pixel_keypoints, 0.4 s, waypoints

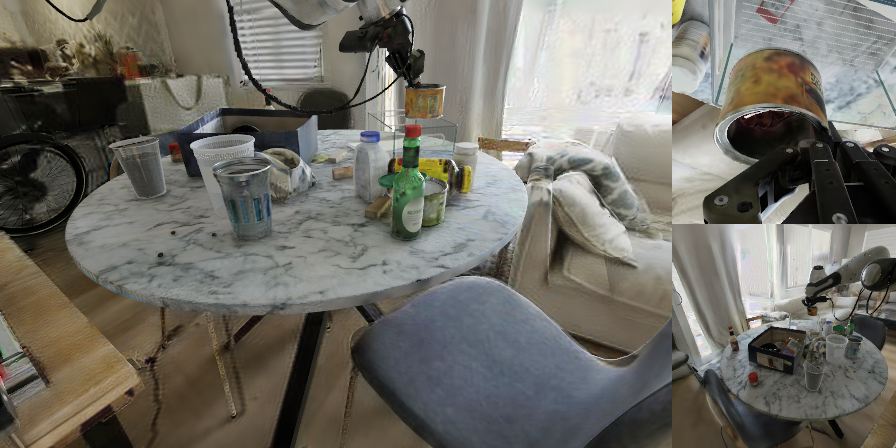R 184 -313 753, 50 67 55, -35 -42 84, 5. Camera 275, -4 -89 -46

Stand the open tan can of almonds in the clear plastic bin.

R557280549578349548574346540
